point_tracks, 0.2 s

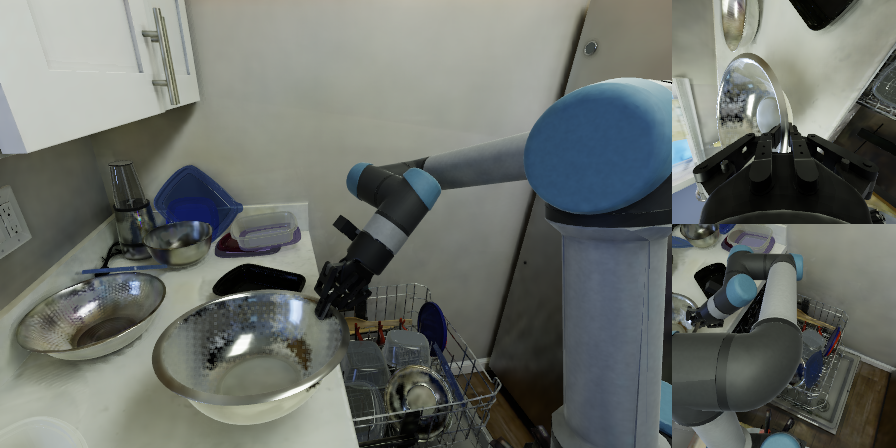R -19 156 580, -61 79 -4, 57 48 67, 9. Camera 534, 1 -91 -41
0: (366.1, 258.1, 0.585)
1: (320.2, 308.7, 0.571)
2: (329.9, 313.6, 0.590)

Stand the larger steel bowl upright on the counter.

0: (362.7, 265.7, 0.587)
1: (317.5, 316.7, 0.572)
2: (324.3, 320.5, 0.585)
